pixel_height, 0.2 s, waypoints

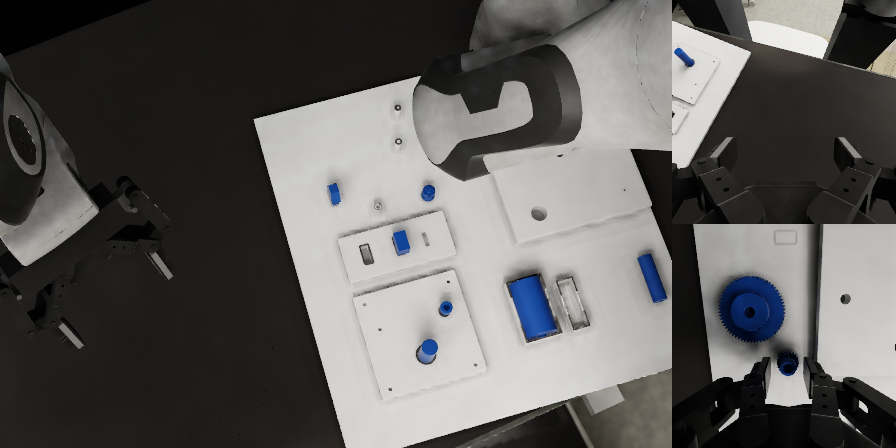R 165 977 430, 0 100 0, 27 0 -96, 31. L -184 828 193, 30 88 -37, -77 0 -64, 85. Camera 1017, 0 95 30, 100 0 0

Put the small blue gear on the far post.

R491118040500500500469 L119303189500500500501
